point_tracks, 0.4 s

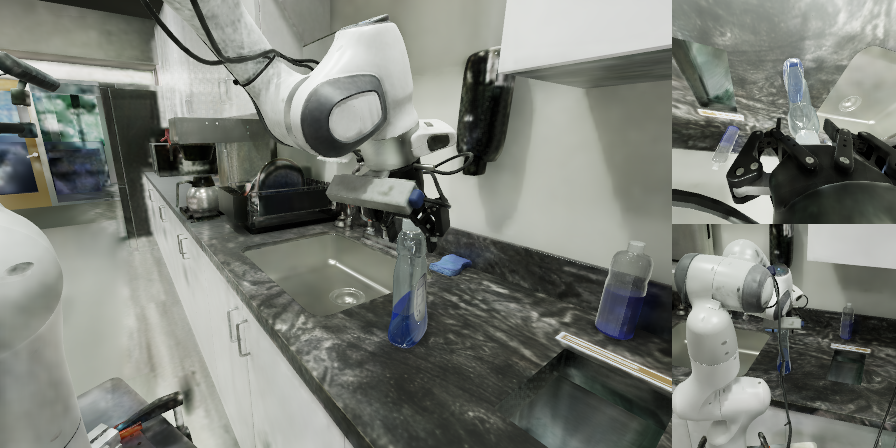R 136 34 563, 29 79 54, -72 -18 66, 75. Camera 372, 0 -96 -27
0: (399.7, 185.7, 0.498)
1: (437.1, 249.6, 0.531)
2: (389.7, 237.6, 0.594)

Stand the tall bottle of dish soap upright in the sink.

0: (400.8, 187.5, 0.498)
1: (424.0, 247.5, 0.549)
2: (402.4, 241.8, 0.578)
